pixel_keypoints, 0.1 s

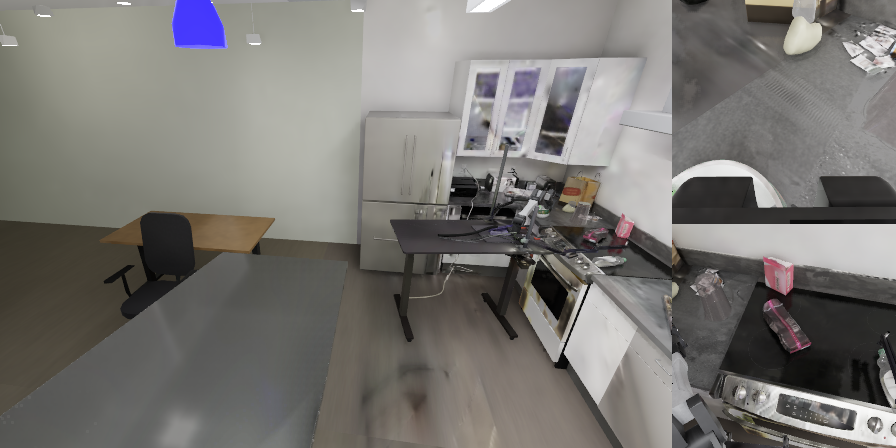R 2005 -125 3018, 65 31 69, 59 35 -72, 10. Camera 1230, 0 -91 -42

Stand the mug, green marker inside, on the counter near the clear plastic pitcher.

R709478503711483499712484504
